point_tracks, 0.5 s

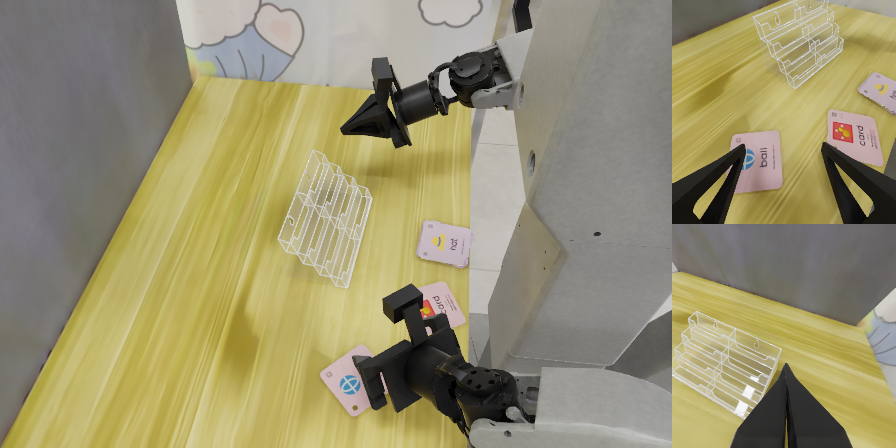R 20 -155 919, -92 31 25, -15 -85 50, 0. L 67 164 758, -43 -12 90, 85 -39 36, 89. Camera 740, 0 -64 -77
0: (418.5, 102.1, 0.889)
1: (349.3, 133.8, 0.914)
2: (347.3, 124.4, 0.924)
10: (439.1, 378.4, 0.651)
11: (418.6, 327.5, 0.778)
12: (352.1, 365.3, 0.739)

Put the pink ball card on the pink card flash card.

0: (418.6, 102.2, 0.889)
1: (349.3, 133.9, 0.914)
2: (347.3, 124.5, 0.924)
10: (432.6, 400.6, 0.645)
11: (407.9, 345.8, 0.771)
12: (343.4, 390.8, 0.729)
